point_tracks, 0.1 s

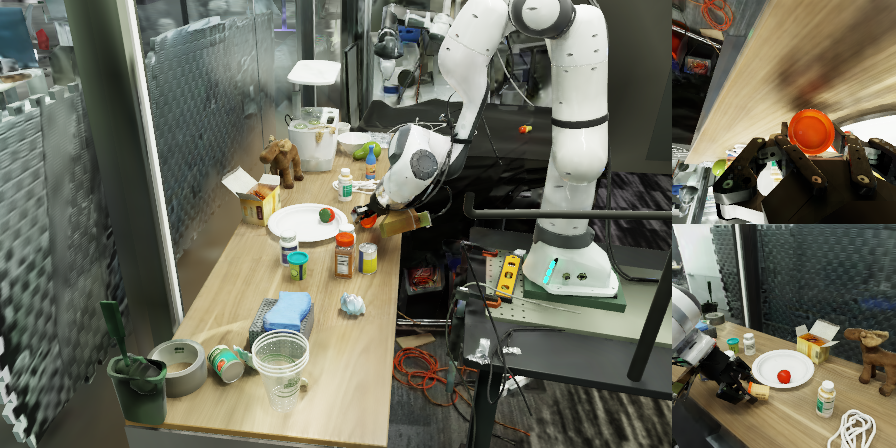R 81 -16 1573, -33 35 88, -88 23 -42, 50. Camera 769, 0 -88 -48
0: (383.4, 201.3, 1.467)
1: (376.7, 215.4, 1.587)
2: (354.7, 221.0, 1.558)

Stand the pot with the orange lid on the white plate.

0: (379.9, 178.6, 1.445)
1: (367.5, 198.6, 1.554)
2: (358.1, 200.9, 1.541)
